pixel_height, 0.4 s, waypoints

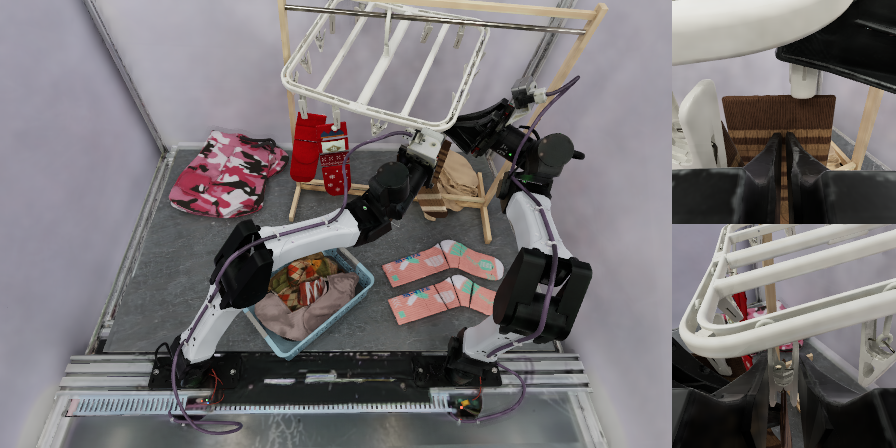R 243 474 588, -82 -23 52, 53 2 85, 18. L 223 542 582, 53 -22 82, 84 2 -54, 2. Camera 891, 2 82 57, 100 -2 0

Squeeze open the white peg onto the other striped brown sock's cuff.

R449123418500501500482 L434143369500500499498
